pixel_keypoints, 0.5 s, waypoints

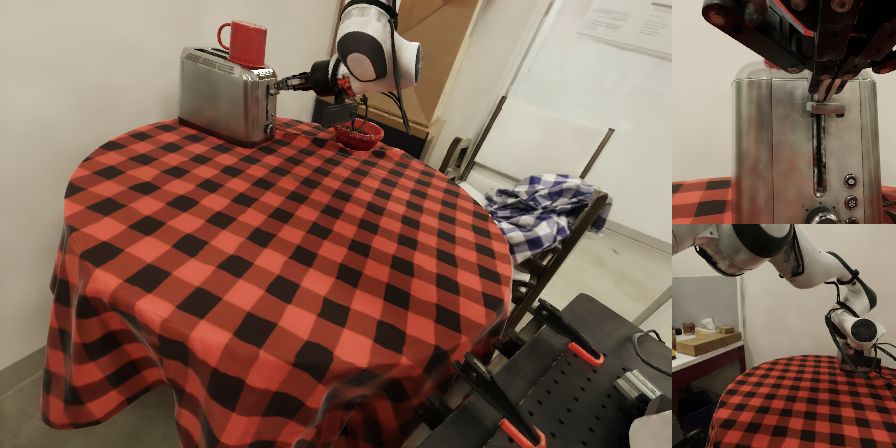R -139 -333 783, -87 -8 49, 48 -38 79, 0. Camera 345, 22 -81 -54

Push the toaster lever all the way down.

R482279503437287497444287505
